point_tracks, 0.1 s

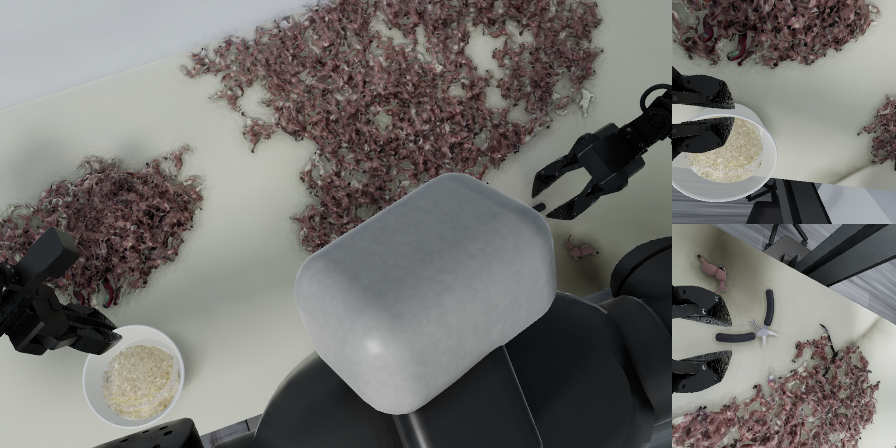R 325 -32 1150, -45 45 77, -57 -81 15, 30. L -324 162 1073, 50 28 82, 51 66 -55, 8. Camera 1162, 0 -18 -98
0: (600.4, 163.4, 1.058)
1: (554.6, 216.2, 1.147)
2: (535.0, 190.2, 1.154)
10: (45.5, 320.3, 0.976)
11: (116.9, 342.3, 1.066)
12: (110.1, 327.8, 1.081)

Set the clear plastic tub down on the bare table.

0: (600.4, 163.4, 1.058)
1: (554.8, 216.3, 1.147)
2: (534.8, 189.9, 1.154)
10: (48.3, 321.8, 0.989)
11: (117.6, 341.4, 1.081)
12: (112.9, 331.3, 1.092)
